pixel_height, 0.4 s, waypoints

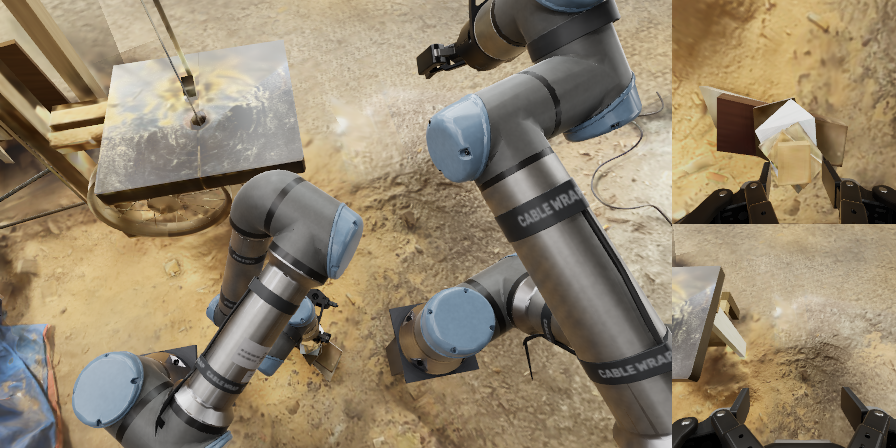R 192 530 510, -10 88 46, 98 1 18, 87. L -85 1262 177, 3 100 -6, 93 -5 -36, 52. Camera 1455, 0 92 40, 100 0 0

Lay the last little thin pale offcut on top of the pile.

R452069924500500500501 L307330289500500500536
